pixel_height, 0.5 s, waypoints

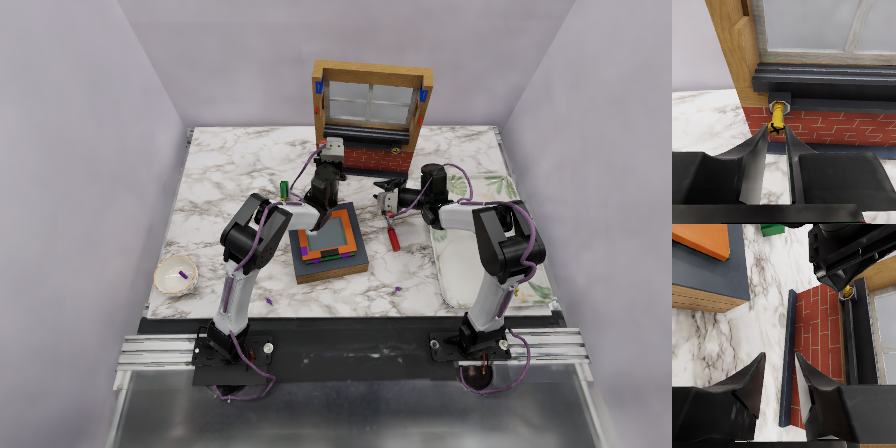R 124 852 602, -88 30 36, -2 -79 61, 32. L -9 806 700, 6 -2 100, 100 -2 -6, 18. Camera 949, 0 87 50, 100 0 0

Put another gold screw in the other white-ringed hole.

R377190097500500500499 L332155143499500493482
